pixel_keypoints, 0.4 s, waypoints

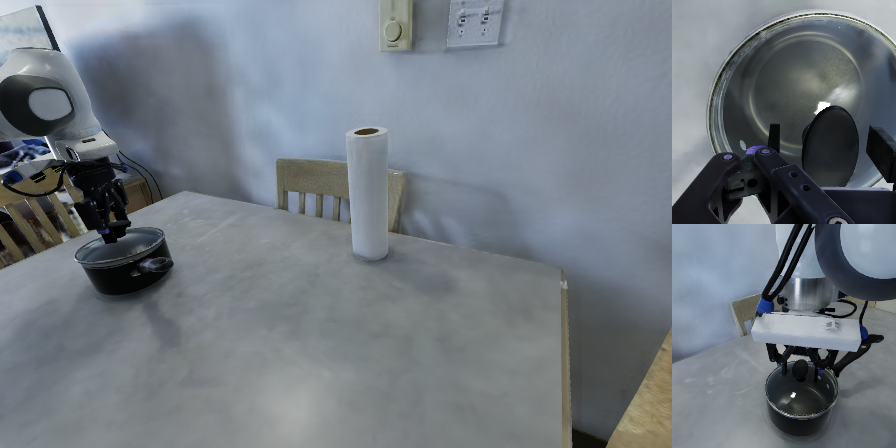R -469 17 709, 8 88 47, -14 -45 88, 65. Camera 428, -7 -88 -47

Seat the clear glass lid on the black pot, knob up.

R261432502281516537287506469
